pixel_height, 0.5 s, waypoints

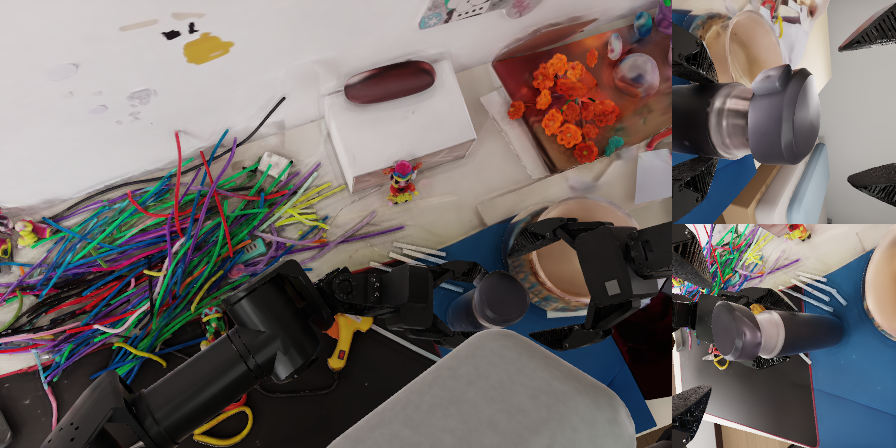R 224 731 101, -55 82 -13, 18 -3 -98, 92. L 232 854 101, 95 32 -5, -5 -1 -100, 67. Camera 1004, 0 97 26, 100 0 0

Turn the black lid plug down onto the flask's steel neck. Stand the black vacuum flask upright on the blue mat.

R513296275523469442500 L495309150500500500459
